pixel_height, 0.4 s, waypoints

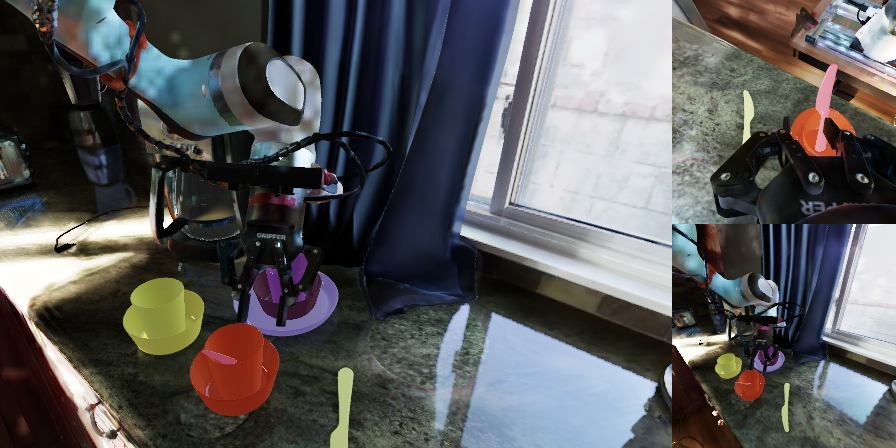R -88 347 404, -9 76 -64, -99 2 16, 47. Camera 481, 1 47 88, 100 -1 0

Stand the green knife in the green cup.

R318328114527490499499
